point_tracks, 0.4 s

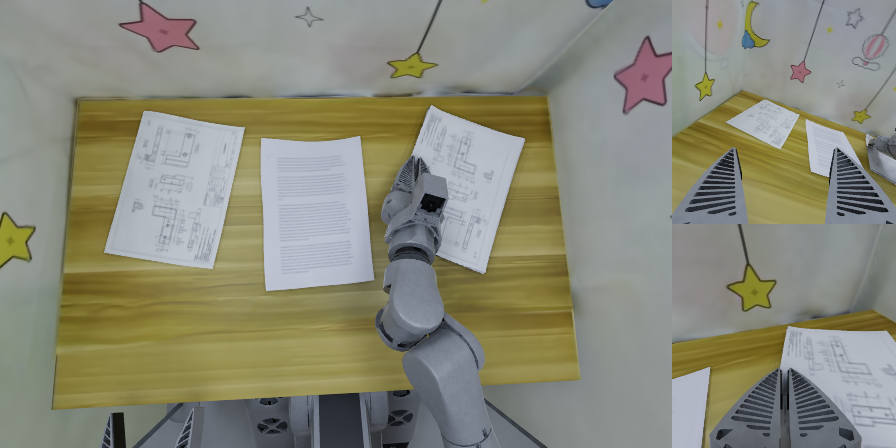R 160 -121 640, 19 -72 67, 96 26 1, 7. L -240 257 419, -5 -86 50, 95 -20 -24, 119. Base. Camera 637, 5 -15 -99
0: (413.5, 204.3, 0.560)
1: (408.6, 162.2, 0.640)
2: (421.8, 165.8, 0.640)
10: (129.8, 542.5, 0.359)
11: (199.3, 415.4, 0.402)
12: (113.4, 420.9, 0.436)
base: (0.000, 0.000, 0.000)

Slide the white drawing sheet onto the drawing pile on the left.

0: (413.8, 201.6, 0.542)
1: (410.7, 158.8, 0.622)
2: (420.6, 161.4, 0.622)
10: (129.7, 542.6, 0.359)
11: (199.2, 415.6, 0.402)
12: (113.3, 421.0, 0.435)
